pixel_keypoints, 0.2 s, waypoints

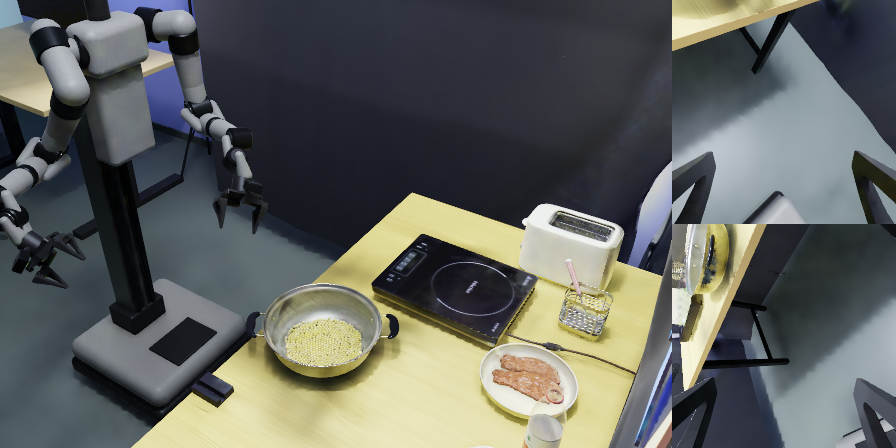R -653 116 1561, 81 58 9, -58 77 27, 89. L -262 8 1691, -6 96 -26, -88 -17 -45, 89. Base. Camera 1107, 0 -83 -56

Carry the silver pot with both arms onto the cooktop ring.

R194526500245541498227591501 L406443496383500497418511494 B500500500
